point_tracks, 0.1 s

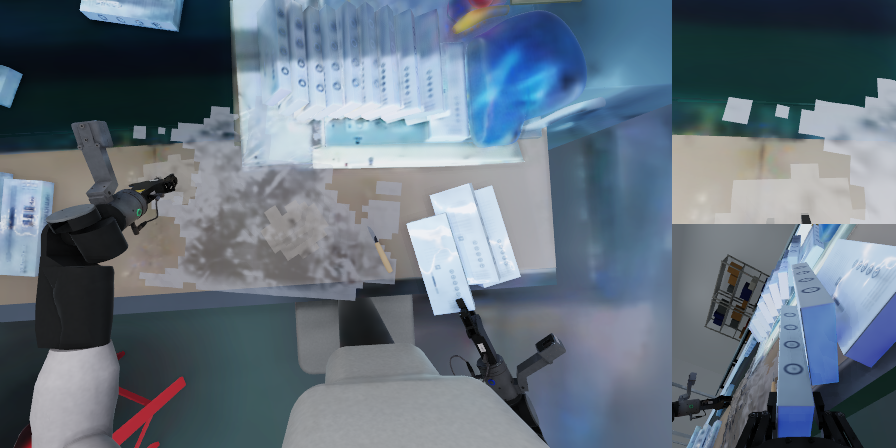R 284 175 658, -43 -90 10, 42 -10 90, 33. L -402 -105 685, -7 -45 89, 99 -13 0, 25. Camera 701, 0 -2 -100
0: (487.3, 351.8, 0.647)
1: (461.6, 305.8, 0.634)
2: (462.3, 297.9, 0.682)
10: (136.8, 198.3, 0.578)
11: (174.1, 178.2, 0.685)
12: (155.1, 180.7, 0.685)

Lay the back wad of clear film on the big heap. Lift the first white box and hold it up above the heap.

0: (487.3, 351.8, 0.647)
1: (461.6, 305.6, 0.636)
2: (462.3, 298.1, 0.681)
10: (137.9, 199.1, 0.580)
11: (169.6, 179.6, 0.687)
12: (161.1, 180.7, 0.687)
